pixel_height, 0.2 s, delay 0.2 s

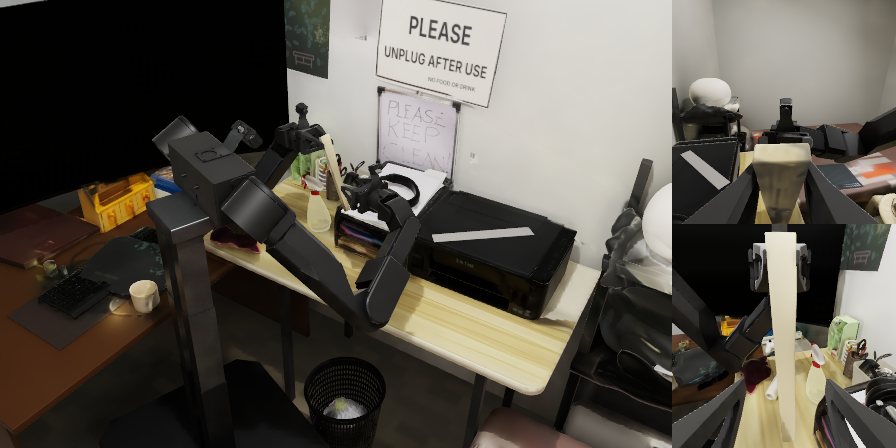R 47 908 1518, -65 1 76, 76 0 65, 62. L -29 818 1600, 69 -16 -71, -72 -2 -69, 32. Camera 1255, 0 56 83, 100 0 0

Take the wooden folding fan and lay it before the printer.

R348183348501495501501 L326144437500500500468
